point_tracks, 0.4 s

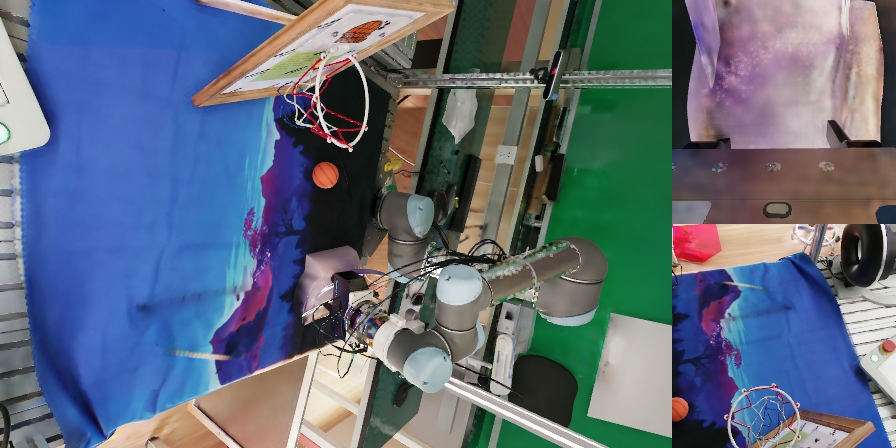R -21 170 939, -53 -23 82, -10 97 22, 73. Camera 579, 79 20 -58
0: (354.7, 310.8, 0.840)
1: (329.6, 273.5, 0.929)
2: (326.3, 307.6, 0.949)

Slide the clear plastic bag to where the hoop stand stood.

0: (344.1, 311.9, 0.805)
1: (319.0, 273.7, 0.894)
2: (315.9, 307.9, 0.913)
